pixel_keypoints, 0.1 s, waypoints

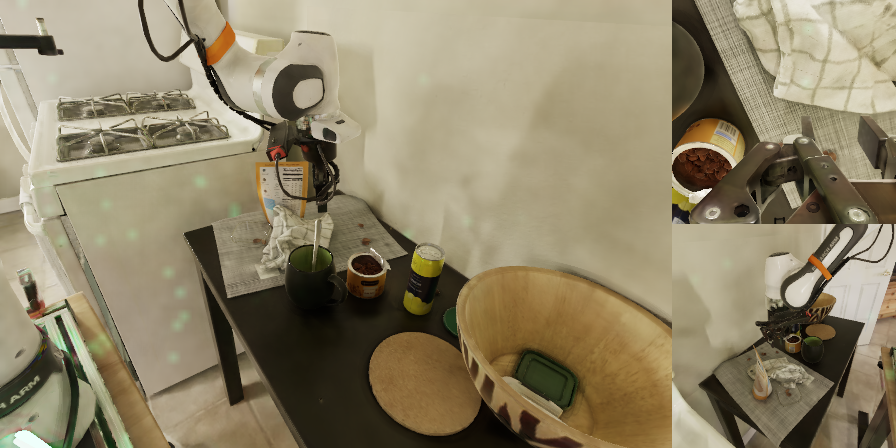R -32 -49 788, 2 81 58, -7 -58 81, 39. Camera 519, 5 -84 -53

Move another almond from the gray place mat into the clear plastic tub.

R500399557499479547500458552
